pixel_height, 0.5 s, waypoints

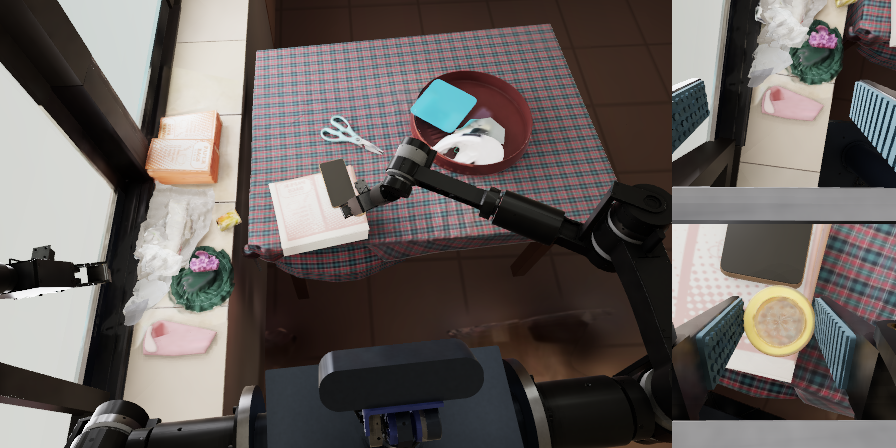R 33 1101 590, -19 91 37, 90 0 44, 45. L -470 802 284, -2 95 32, 98 -3 18, 84. Camera 1212, -2 90 44, 100 2 0

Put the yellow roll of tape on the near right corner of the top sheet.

R346209120500500500496 L083281410500500500500
